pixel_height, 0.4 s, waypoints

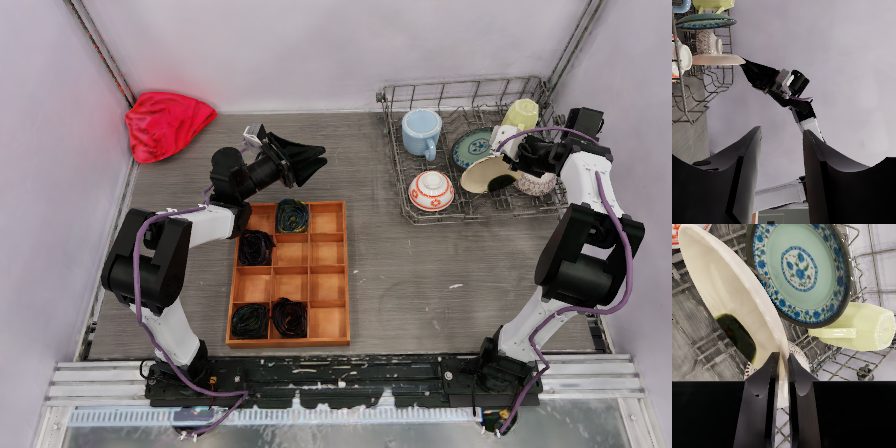R 393 804 629, -40 65 65, 31 -57 76, 4. L -52 718 573, 82 -5 58, -8 -100 3, 30. Camera 965, -2 87 49, 100 2 0

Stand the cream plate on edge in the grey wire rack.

R514161151500502500496 L318155247499500500499
